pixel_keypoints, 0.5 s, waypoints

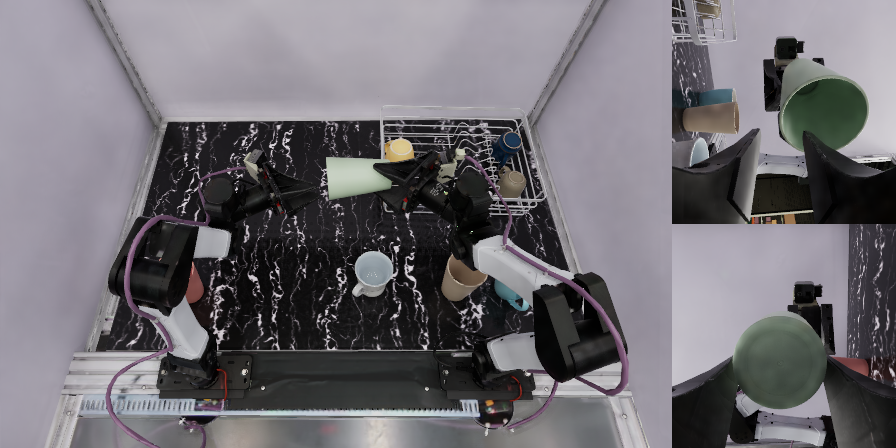R 91 -96 851, -74 -57 36, 1 52 86, 67. L -57 -73 893, 90 -41 14, -11 -51 -85, 37. Camera 952, -1 -50 -86

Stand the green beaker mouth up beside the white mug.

R591479500545420521543441480 L448486491495433492498459499
